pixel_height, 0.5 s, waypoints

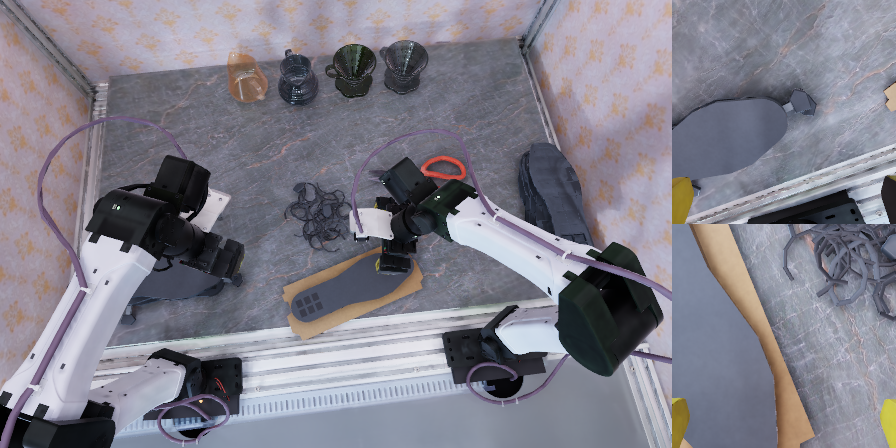R 78 793 239, -40 92 0, -1 0 100, 92. L -242 687 190, -1 99 12, 94 5 -33, 92. Camera 878, -2 94 33, 100 2 0

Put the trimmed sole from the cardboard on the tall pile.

R347278086506462457501 L104255257513454502501
